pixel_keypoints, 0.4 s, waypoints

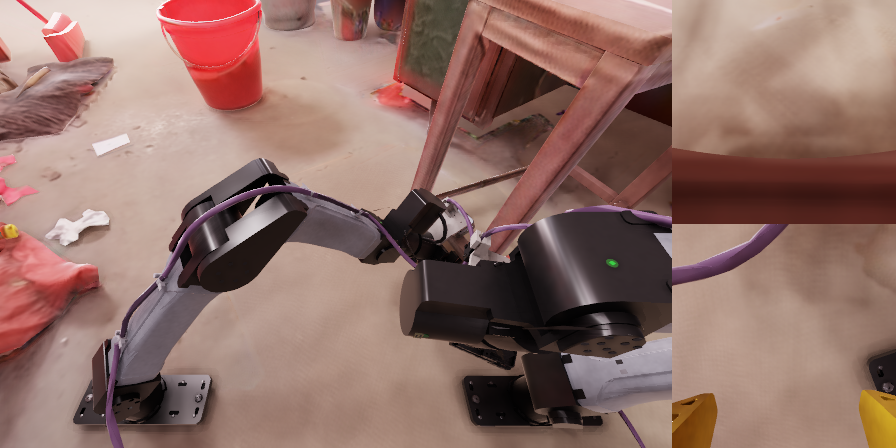R 154 137 417, -4 33 94, 92 39 -10, 70. L 240 55 649, 76 15 63, 37 69 -62, 69. Camera 563, 0 -63 -77

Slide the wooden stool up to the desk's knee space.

R654642500578625501642667499 L581528488630561482603512489
